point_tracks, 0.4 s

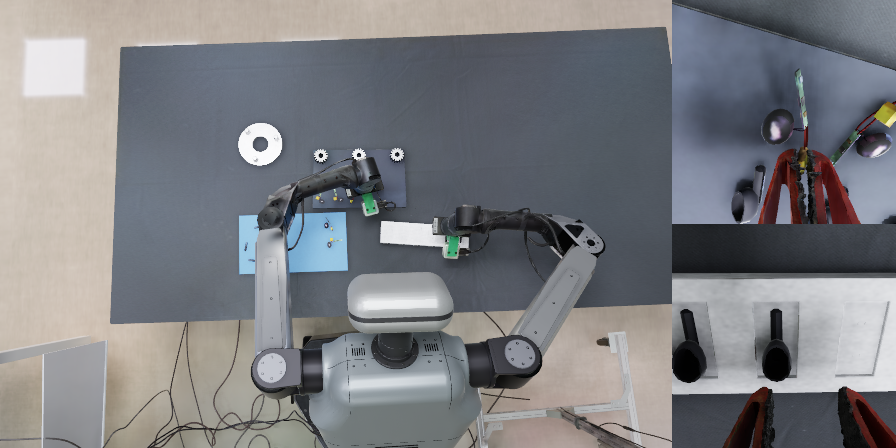R 326 14 1444, -4 12 99, -100 -6 -3, 28. L 80 -104 1475, 0 13 99, -96 27 -4, 4. Camera 1482, 0 -13 -99
0: (456.5, 223.6, 1.325)
1: (453.0, 229.0, 1.445)
2: (437.2, 228.0, 1.443)
10: (364.5, 181.3, 1.356)
11: (358.4, 190.9, 1.475)
12: (365.9, 188.9, 1.476)

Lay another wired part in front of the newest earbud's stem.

0: (457.2, 224.9, 1.327)
1: (454.2, 230.6, 1.446)
2: (438.2, 229.6, 1.445)
10: (365.0, 181.1, 1.359)
11: (359.5, 190.5, 1.478)
12: (365.8, 188.9, 1.478)
